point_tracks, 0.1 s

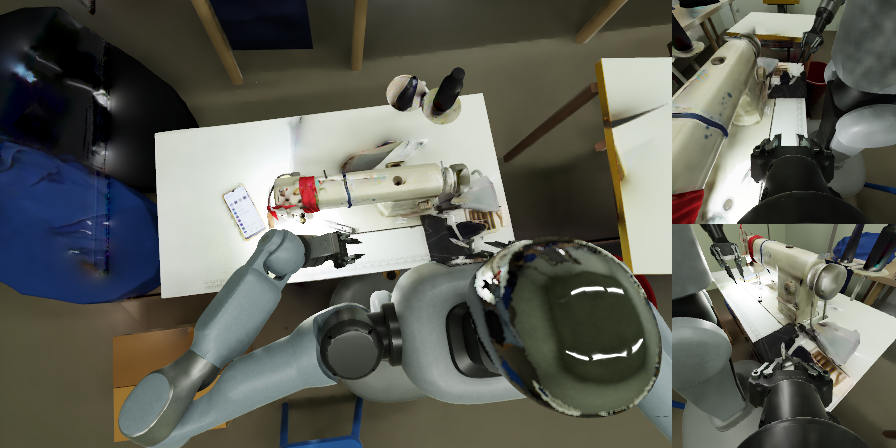R 425 67 1067, -63 -20 75, 47 -87 16, 22. L 68 67 1025, 62 3 78, 19 97 -18, 30. Camera 1136, -1 -18 -98
0: (529.4, 259.3, 0.978)
1: (483.3, 254.2, 1.064)
2: (489.3, 241.2, 1.071)
10: (333.4, 250.0, 0.931)
11: (362.8, 257.9, 1.021)
12: (359.2, 239.8, 1.030)

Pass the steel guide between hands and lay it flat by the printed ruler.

0: (528.7, 259.9, 0.978)
1: (482.6, 255.2, 1.064)
2: (488.5, 242.1, 1.071)
10: (336.2, 249.5, 0.932)
11: (365.2, 257.8, 1.021)
12: (361.9, 239.7, 1.030)
